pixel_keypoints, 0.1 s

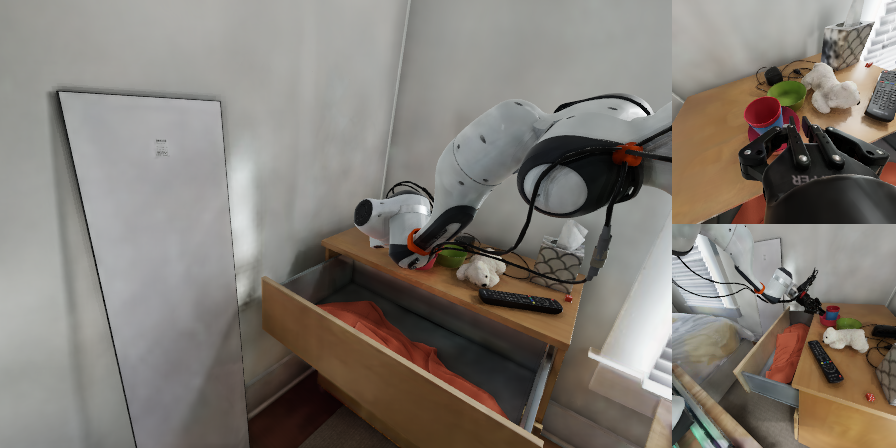R 288 82 1029, 66 32 68, 49 52 -70, 20. Camera 507, 7 -93 -36

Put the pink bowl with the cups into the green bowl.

R574523492588533496598546489
